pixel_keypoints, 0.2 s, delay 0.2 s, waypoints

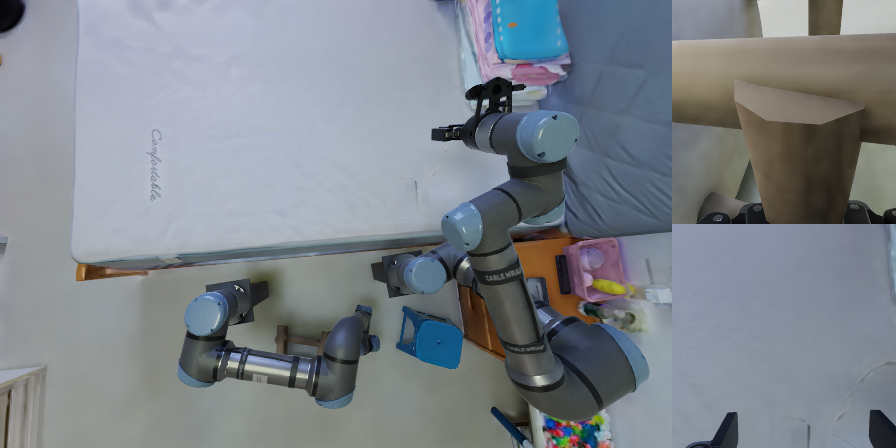R 298 -242 710, -10 -35 93, 99 -13 5, 88. L -83 633 1442, -87 23 45, -5 -93 37, 36. Camera 1598, 4 -14 -99

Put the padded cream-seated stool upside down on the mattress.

L503686455485680466485686477
